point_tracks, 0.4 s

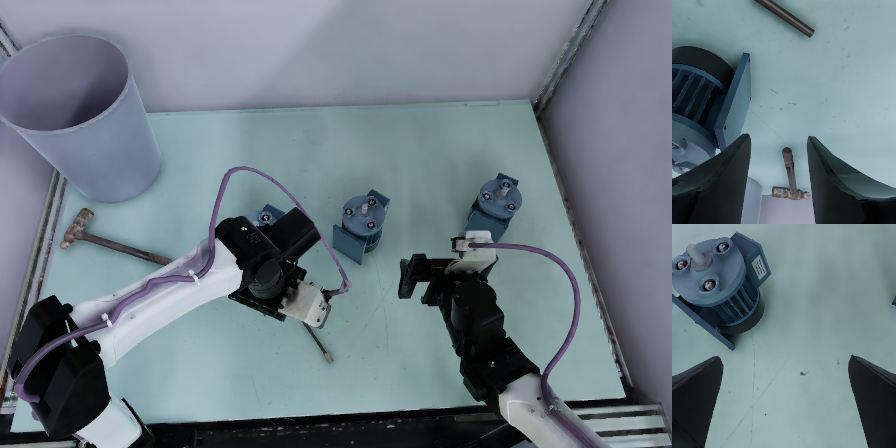R 164 67 851, -15 -70 70, 98 1 22, 90. L -144 108 857, -1 34 94, -40 86 -32, 40. Camera 926, 2 -47 -88
0: (451.0, 319.2, 0.767)
1: (399.8, 262.7, 0.840)
2: (458.2, 262.0, 0.863)
10: (243.3, 267.2, 0.744)
11: (247.3, 300.3, 0.847)
12: (262.5, 269.9, 0.866)

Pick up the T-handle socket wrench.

0: (451.1, 319.1, 0.767)
1: (399.8, 262.5, 0.839)
2: (458.3, 261.9, 0.863)
10: (278.8, 273.5, 0.774)
11: (272.2, 307.0, 0.873)
12: (297.0, 285.4, 0.892)
